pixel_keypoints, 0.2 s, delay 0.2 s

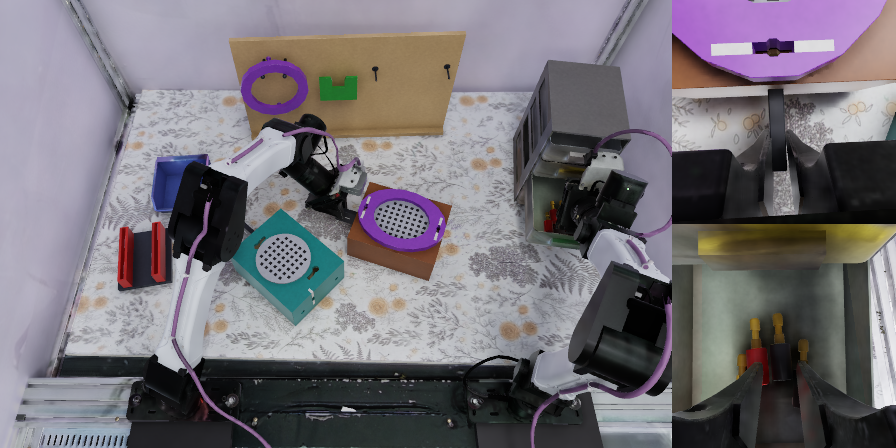R 466 -24 1012, 14 -36 92, 99 13 -9, 27. L 15 -25 1081, 71 55 44, -35 82 -46, 10. Camera 972, -2 -50 -87

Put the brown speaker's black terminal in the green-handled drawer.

R748517504719480503740485503 L467434500507489501509477497
